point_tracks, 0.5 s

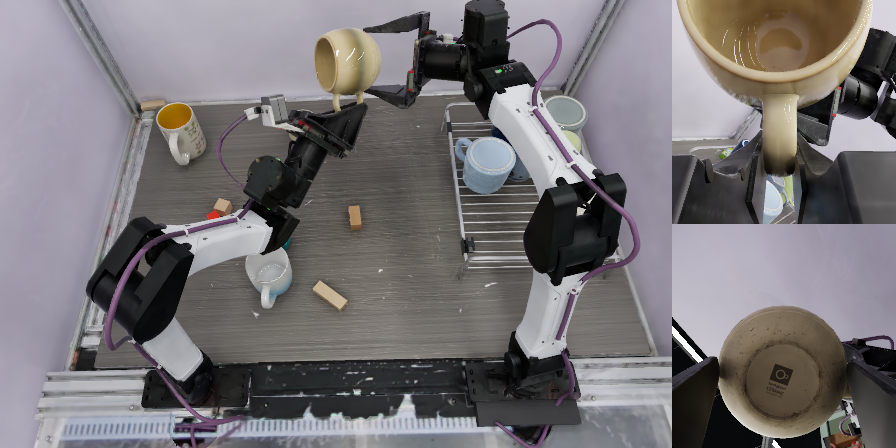R 58 -273 785, -92 -20 35, -1 87 49, 89. L 32 -195 790, 47 -88 -1, 44 25 -86, 17. Camera 942, -5 -50 -87
0: (442.7, 66.0, 0.743)
1: (372.4, 24.5, 0.758)
2: (369.7, 93.0, 0.812)
10: (321.2, 171.0, 0.791)
11: (360.3, 108.1, 0.774)
12: (349.8, 107.3, 0.805)

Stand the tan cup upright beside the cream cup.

0: (442.8, 65.9, 0.743)
1: (372.3, 24.8, 0.758)
2: (370.0, 93.2, 0.812)
10: (321.0, 167.7, 0.789)
11: (357.4, 104.0, 0.777)
12: (351.9, 103.6, 0.794)
